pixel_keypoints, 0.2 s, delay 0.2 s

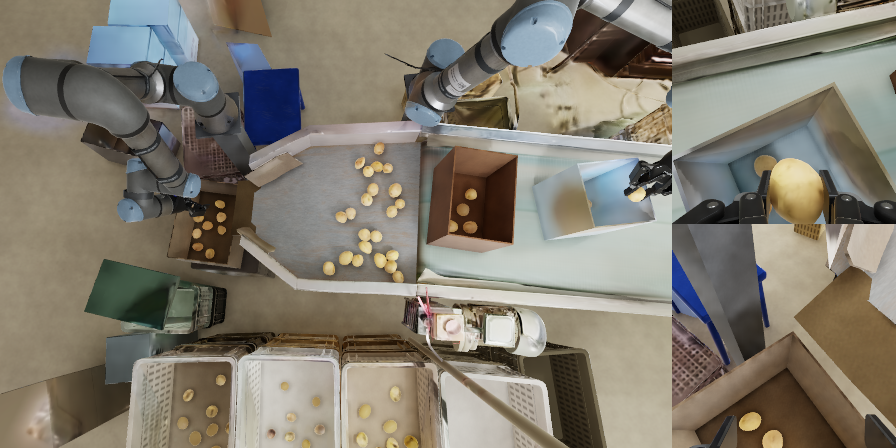R -517 -98 1408, 39 -18 90, 73 66 -18, 88. L 809 -81 993, -22 53 82, -94 -35 -2, 38. Camera 1725, -1 -19 -98

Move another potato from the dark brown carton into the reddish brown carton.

R352478581366463573380483577 L805436594765473586771476585
